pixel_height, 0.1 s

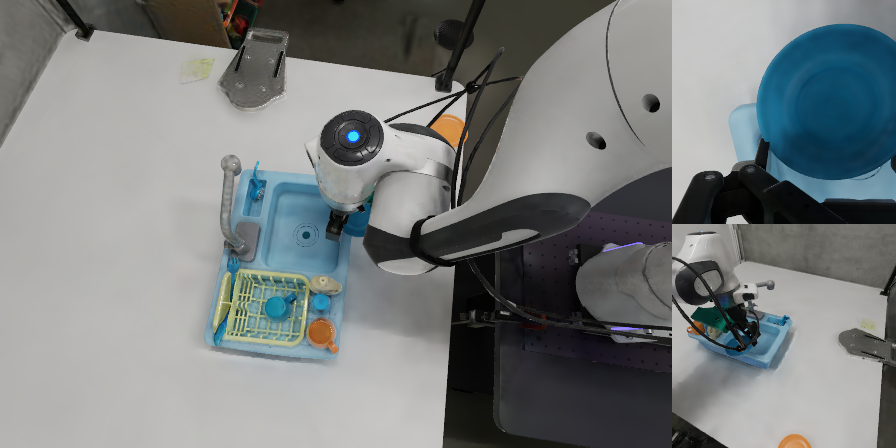R 15 675 256, 0 99 13, -30 12 -95, 87. Camera 829, 0 95 32, 100 0 0

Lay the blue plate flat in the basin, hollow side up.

R323213133497491502460
